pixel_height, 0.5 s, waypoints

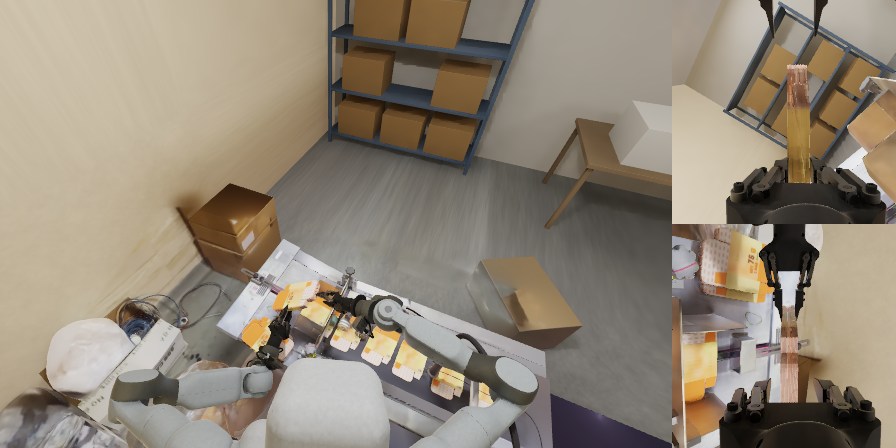R -40 1017 605, -71 51 49, -52 -84 13, 50. L -174 1100 608, 27 0 96, 50 85 -14, 24. Camera 1362, 1 71 70, 100 -1 0

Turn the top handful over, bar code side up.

R322298345500500500499 L291307264500498497476
